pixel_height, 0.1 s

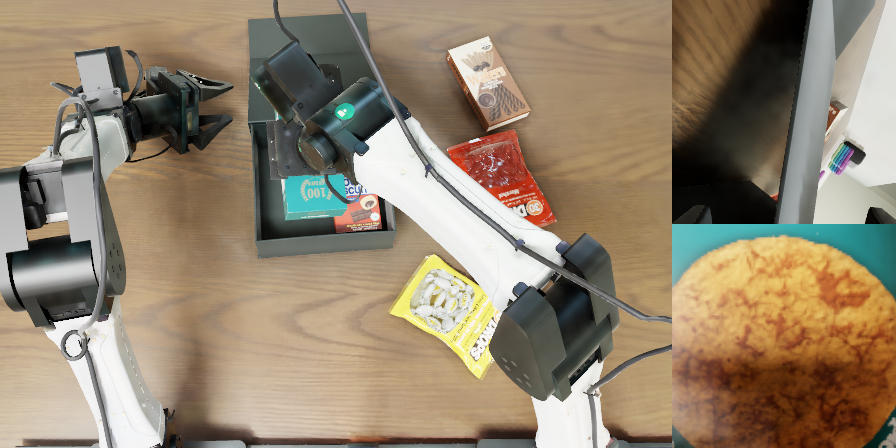R -21 740 352, -16 92 35, 98 13 13, 70. L -151 828 473, 76 46 47, 13 -81 58, 48. Camera 903, 1 95 33, 100 -2 0

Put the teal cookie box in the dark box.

R295165124501506498459 L225103075500500500501
